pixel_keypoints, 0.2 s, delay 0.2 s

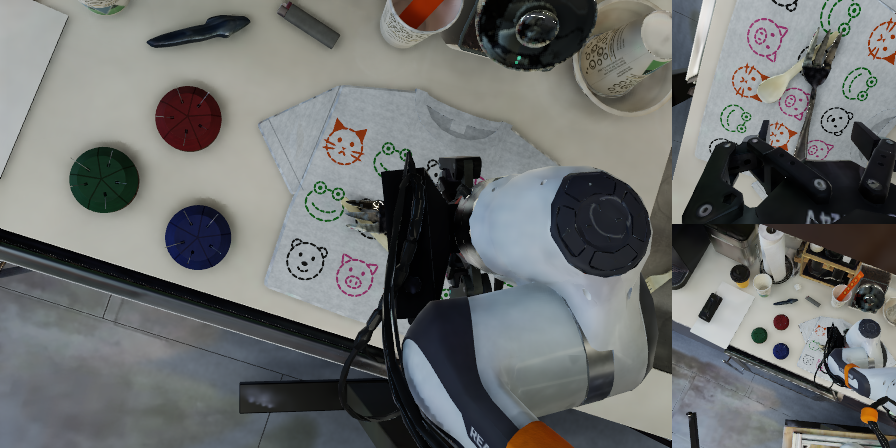R 122 4 772, -15 2 99, -8 -100 0, 88. Camera 1010, 15 -1 -99

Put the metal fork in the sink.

R639485521602559517604420519
